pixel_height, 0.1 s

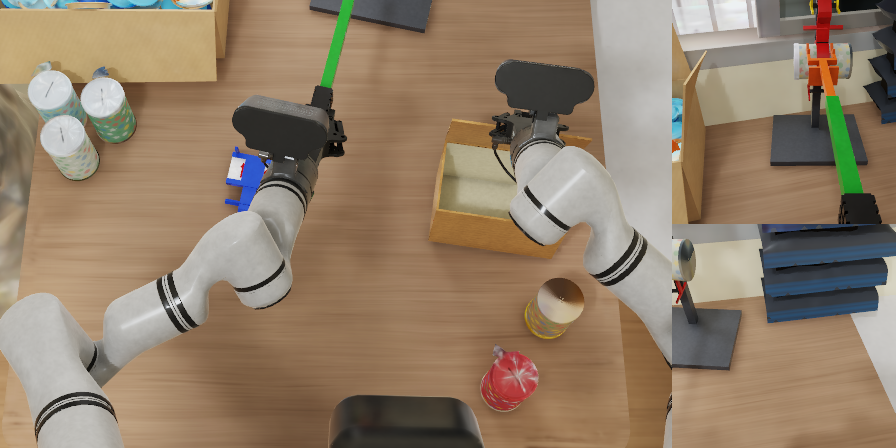R 234 1090 525, 10 77 63, 99 0 -15, 12. L -23 1094 531, 18 60 78, 97 1 -23, 23. Camera 1324, 0 94 34, 100 0 0

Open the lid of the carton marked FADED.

R526108233480500503493 L323108230500501500477
